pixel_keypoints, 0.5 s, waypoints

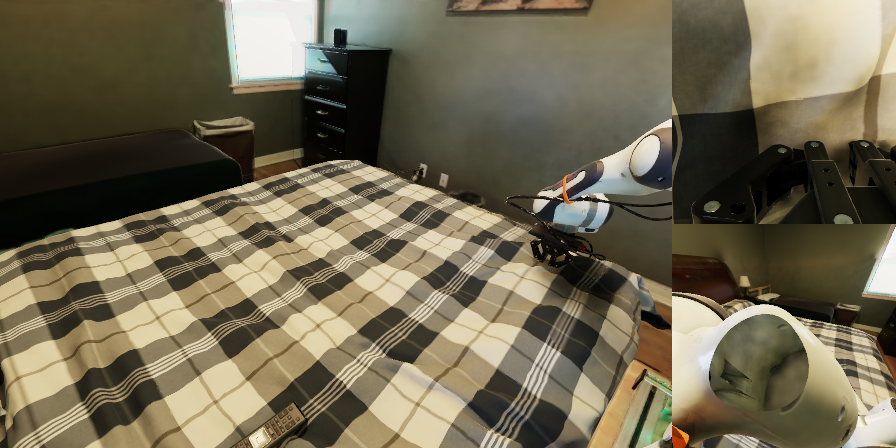R 710 154 1115, -6 86 50, -63 -42 66, 12. Camera 713, 5 -86 -52

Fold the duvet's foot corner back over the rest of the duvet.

R731491451719540459712535452
